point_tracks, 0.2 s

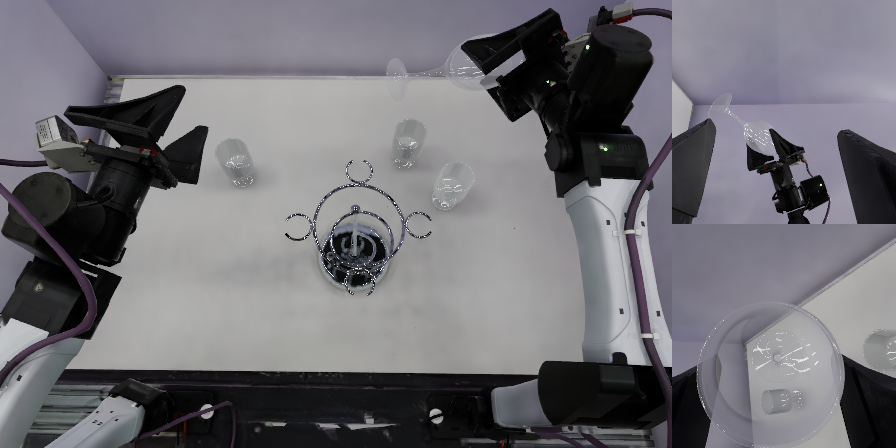R 221 -240 608, -25 -76 60, 59 37 72, 78. L -192 -136 517, 25 -91 32, -2 -34 -94, 85. Camera 850, -1 -35 -94
0: (526.9, 111.3, 0.536)
1: (472.6, 40.6, 0.573)
2: (494.5, 83.7, 0.643)
10: (146.4, 201.7, 0.478)
11: (167.4, 90.1, 0.467)
12: (198.1, 139.1, 0.566)

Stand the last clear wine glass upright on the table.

0: (536.5, 112.9, 0.562)
1: (481.0, 60.8, 0.623)
2: (506.5, 89.9, 0.669)
10: (147.4, 206.7, 0.487)
11: (170.6, 97.8, 0.477)
12: (199.7, 146.0, 0.577)
